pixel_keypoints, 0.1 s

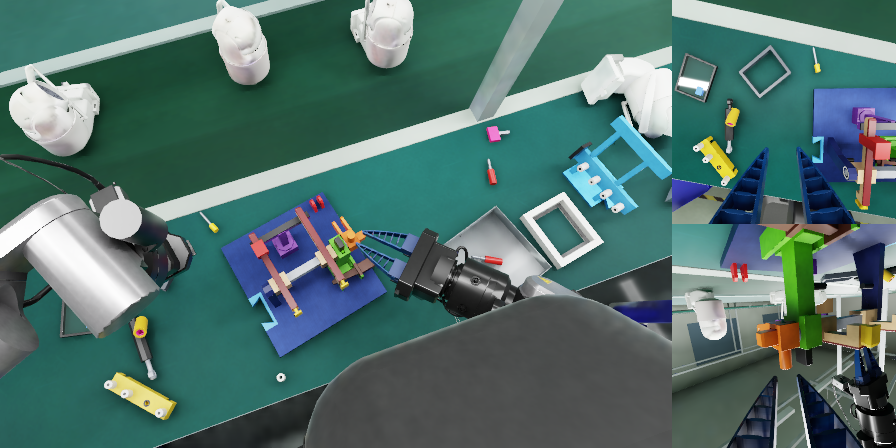R 50 28 754, -87 -40 27, -48 82 -31, 19. L -254 72 680, -13 12 98, 85 -50 17, 28. Camera 878, 0 -33 -94

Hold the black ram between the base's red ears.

R603561500542498503532523506 L308570500344561499317583500
